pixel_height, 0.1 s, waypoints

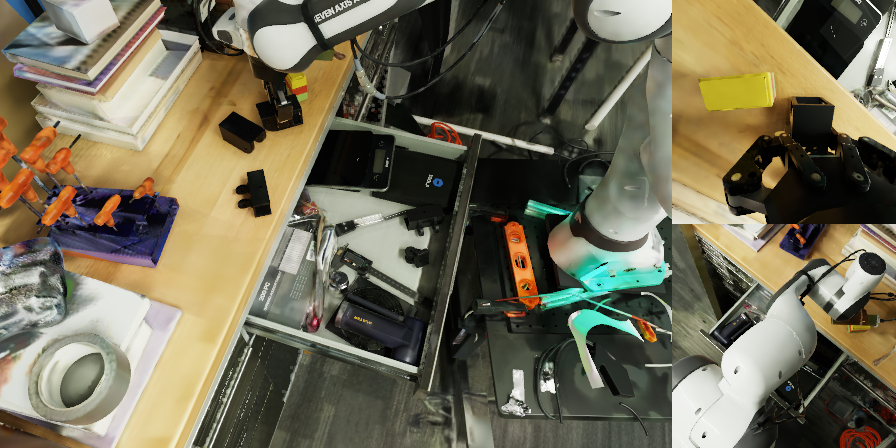R -114 666 650, 1 100 0, 35 0 -94, 45. Camera 1037, 0 86 51, 100 0 0

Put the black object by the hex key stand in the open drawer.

R281095430500499500460
